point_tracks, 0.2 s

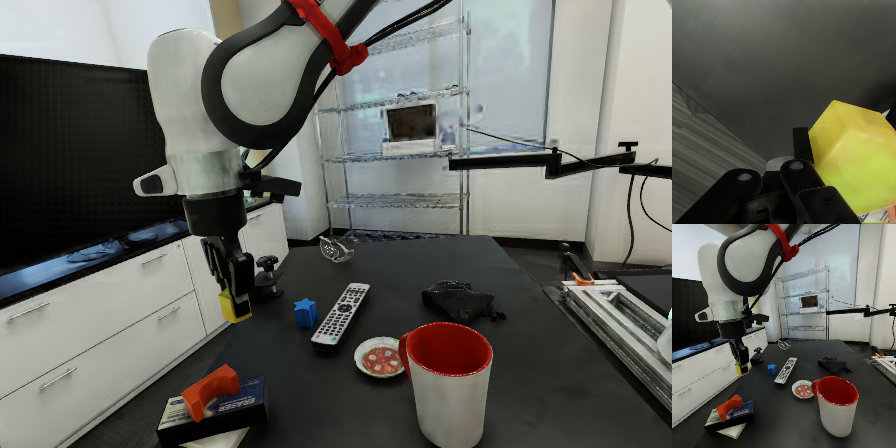R -146 115 471, 10 95 30, 62 18 -76, 39. Camera 357, -12 -95 -29
0: (219.3, 224.9, 0.435)
1: (228.9, 295.5, 0.494)
2: (244.4, 310.5, 0.448)

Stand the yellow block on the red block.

0: (179.8, 241.5, 0.368)
1: (202.9, 327.4, 0.411)
2: (207.6, 334.1, 0.396)
